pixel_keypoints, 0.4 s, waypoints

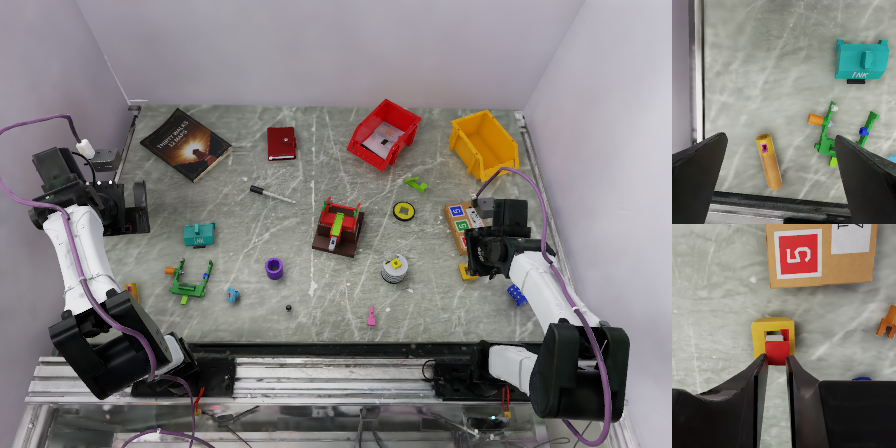R 314 94 1007, -7 3 100, 99 -13 7, 18. L -429 3 899, -9 -6 99, 99 -7 8, 90. Camera 953, 3 -52 -85

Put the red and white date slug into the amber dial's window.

R660568502633563502641561501 L262509500319499500259505500
